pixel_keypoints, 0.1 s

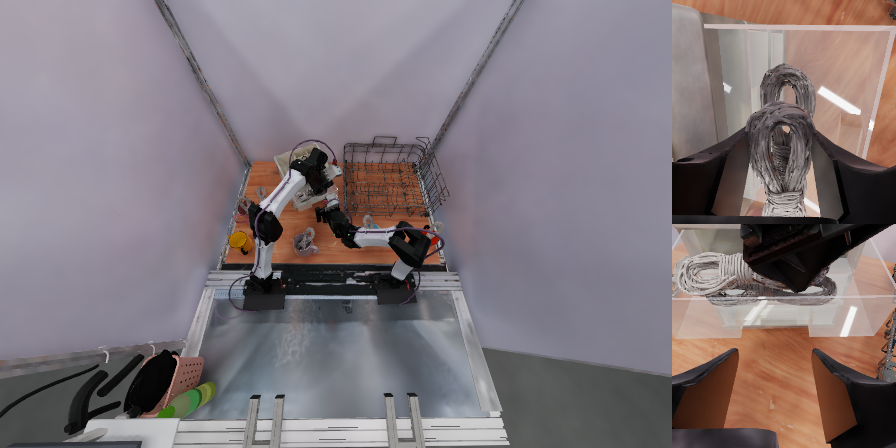R -63 -84 904, -45 -74 50, 89 -39 23, 61. L -85 -183 938, 28 2 96, 45 88 -14, 48. Camera 936, 2 -47 -88

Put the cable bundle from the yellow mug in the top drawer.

R498502500480478502494471498 L475438516487446516485440507
